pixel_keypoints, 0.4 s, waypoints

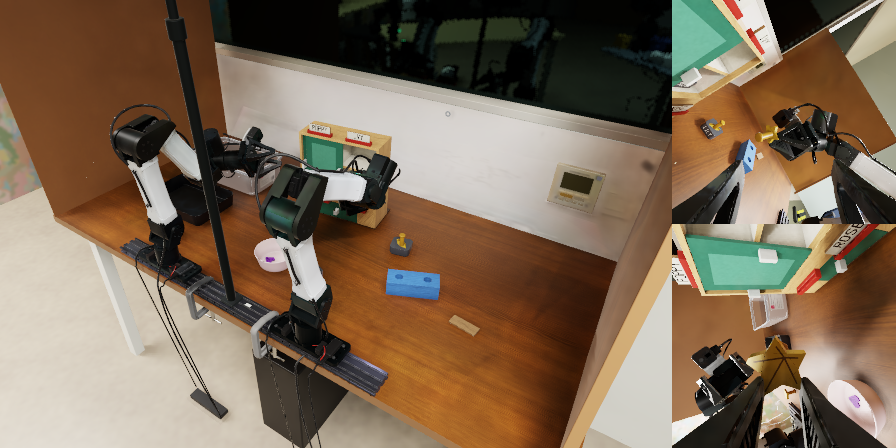R 10 -88 1304, -44 -12 89, 23 94 25, 27. L -178 -190 1373, 98 -3 -18, -18 -44 -88, 61. Camera 901, -1 -82 -57

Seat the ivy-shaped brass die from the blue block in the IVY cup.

R515443519488429509488440504 L400407502435395503442416497
